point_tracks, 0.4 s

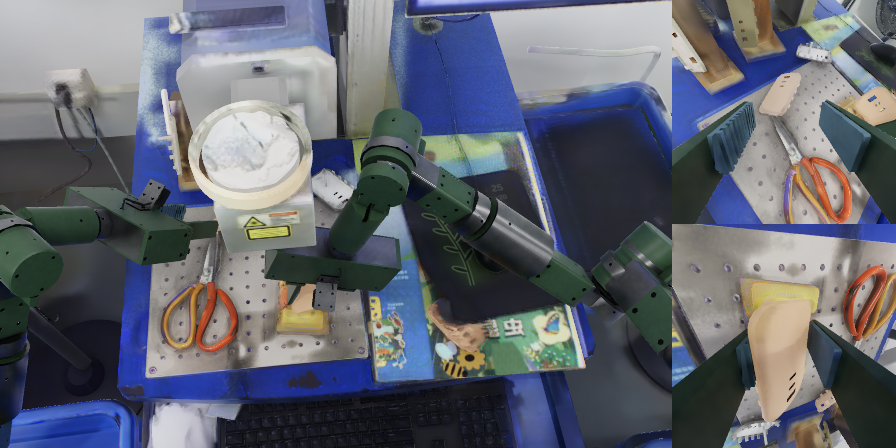R -41 98 857, -31 49 82, -95 -14 -28, 36. L -200 -5 864, 52 -4 85, 81 35 -48, 59. Camera 839, 0 -49 -87
0: (333.3, 256.6, 0.759)
1: (325.7, 297.1, 0.865)
2: (287.0, 292.9, 0.849)
10: (122.8, 223.6, 0.761)
11: (212.9, 230.6, 0.845)
12: (173.5, 210.8, 0.883)

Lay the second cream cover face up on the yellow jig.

0: (333.5, 262.1, 0.763)
1: (320.3, 300.8, 0.867)
2: (290.3, 297.2, 0.854)
10: (122.8, 223.6, 0.761)
11: (213.0, 230.7, 0.845)
12: (173.3, 210.7, 0.883)
